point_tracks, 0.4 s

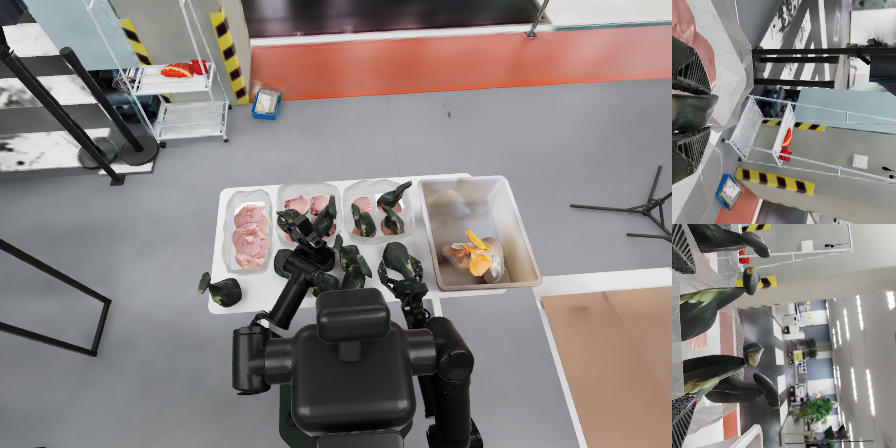R 212 105 1293, -21 -84 50, 98 -13 18, 95. L -203 -37 1368, -62 -52 59, 75 -62 24, 28. Camera 1374, -1 -49 -87
0: (403.9, 283.2, 1.233)
1: (379.0, 255.0, 1.283)
2: (408.8, 250.4, 1.303)
10: (300.8, 230.9, 1.297)
11: (288.2, 210.7, 1.374)
12: (278.5, 218.3, 1.363)

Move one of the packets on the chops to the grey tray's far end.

10: (300.8, 231.5, 1.300)
11: (291.5, 208.9, 1.381)
12: (275.5, 221.1, 1.362)
